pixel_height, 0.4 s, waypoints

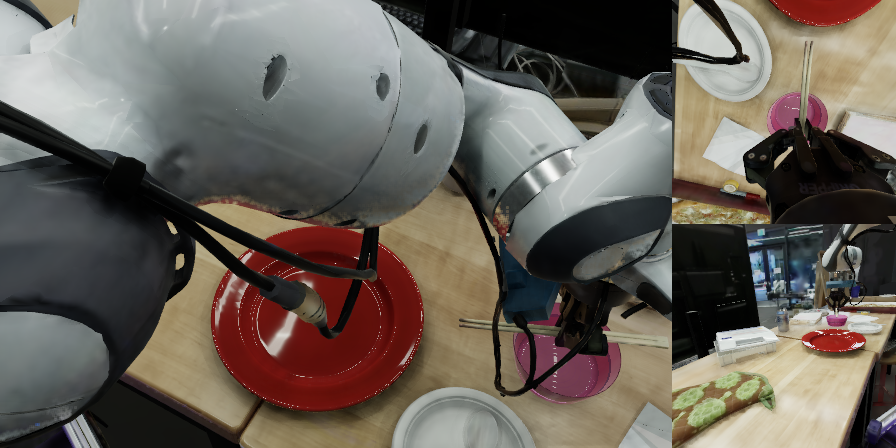R 254 643 358, 1 100 1, 12 -2 99, 12. Camera 719, 0 78 62, 100 0 0

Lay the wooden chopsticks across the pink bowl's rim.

R576340069499500501489
